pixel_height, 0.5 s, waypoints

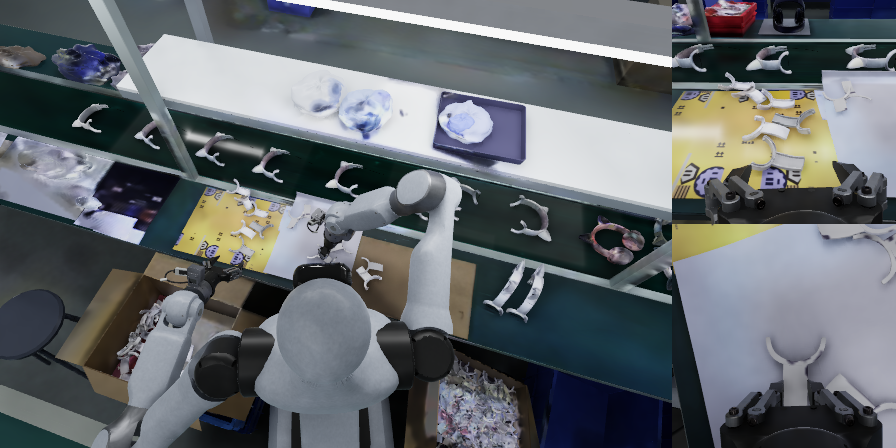R -40 1247 622, -20 98 5, 52 6 85, 26. L -355 1152 562, 20 58 79, 97 -2 -23, 90. Camera 1271, 0 85 52, 100 0 0

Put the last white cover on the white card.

R324256025501500500514
